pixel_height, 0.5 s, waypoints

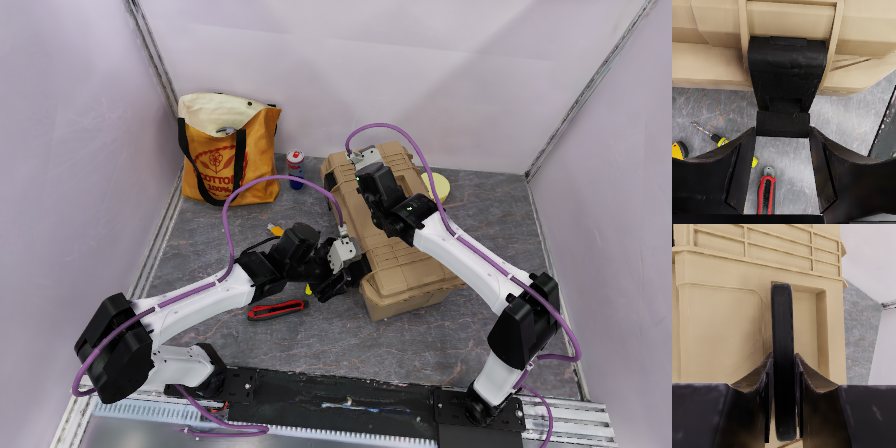R 140 707 535, 7 56 83, 87 -44 22, 18. L 31 794 369, 77 58 26, 34 -2 -94, 51. Camera 953, 2 84 55, 100 -3 0

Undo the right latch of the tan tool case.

R387200244499500499485 L342278170502502500495
